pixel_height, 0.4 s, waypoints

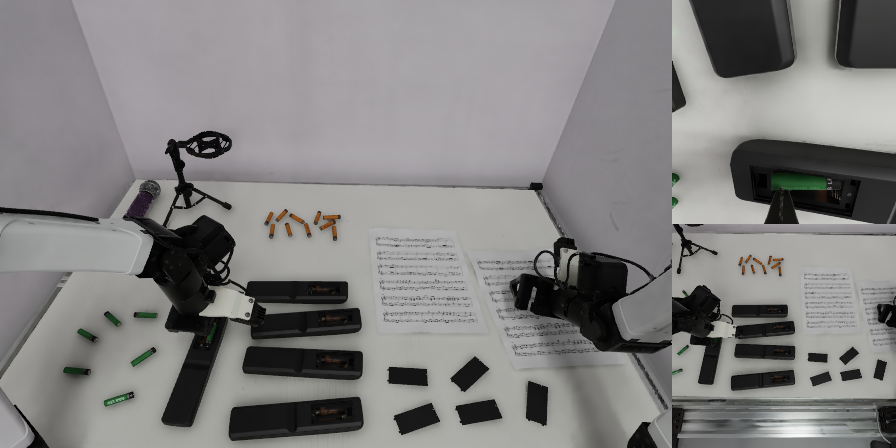R 415 639 549, -4 58 81, -99 -16 6, 94. L -219 626 453, 3 97 23, -10 23 -97, 0. Camera 670, 1 65 76, 100 -2 0

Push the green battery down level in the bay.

R538289032 L209327032498500503500
